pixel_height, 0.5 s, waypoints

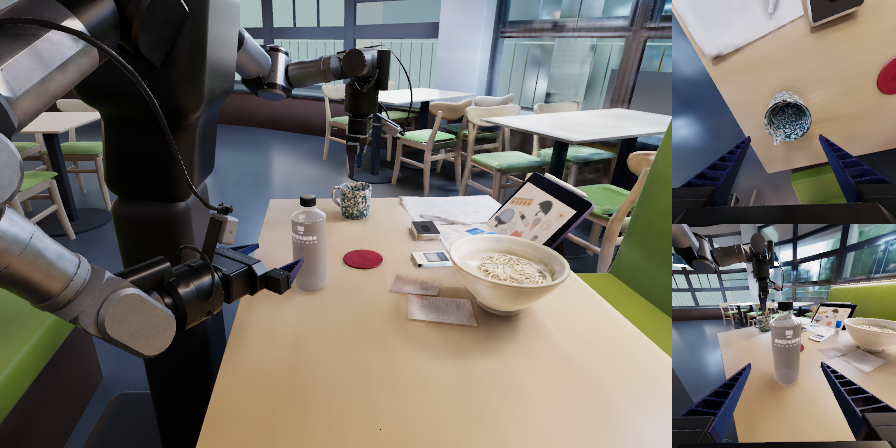R -108 354 699, 55 0 83, 83 0 -55, 103. L 56 332 1168, 0 100 0, -23 0 -97, 103. Camera 468, 0 39 92, 100 0 0

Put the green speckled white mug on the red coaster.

R276253114500500500500 L355189082500512500500
